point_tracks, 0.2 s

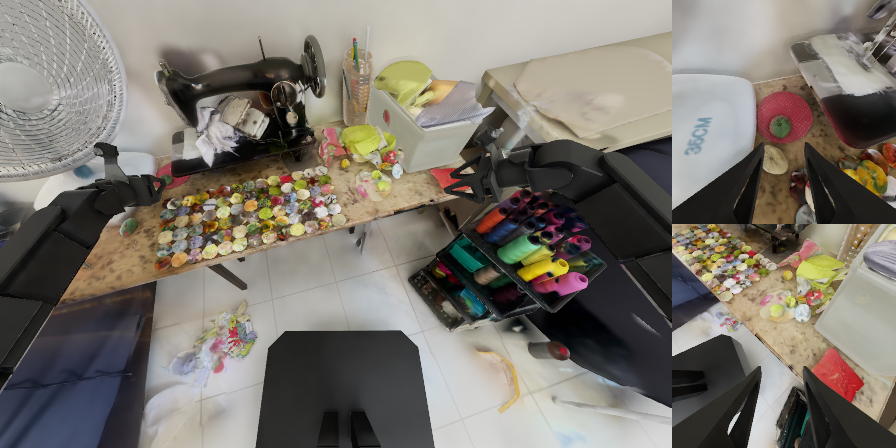R 266 -95 515, -63 4 77, 48 -76 44, 48. L -473 -105 585, -2 -40 92, 100 -4 1, 45. Base. Camera 500, 0 -50 -87
0: (519.3, 170.7, 0.422)
1: (448.8, 192.8, 0.500)
2: (456.6, 172.5, 0.529)
10: (111.6, 197.1, 0.475)
11: (165.5, 183.0, 0.585)
12: (140.1, 184.0, 0.584)
base: (0.000, 0.000, 0.000)

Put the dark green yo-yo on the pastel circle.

0: (519.2, 170.7, 0.422)
1: (448.7, 193.0, 0.499)
2: (456.5, 172.4, 0.530)
10: (110.2, 195.4, 0.477)
11: (164.8, 181.6, 0.587)
12: (139.5, 182.3, 0.587)
base: (0.000, 0.000, -0.001)
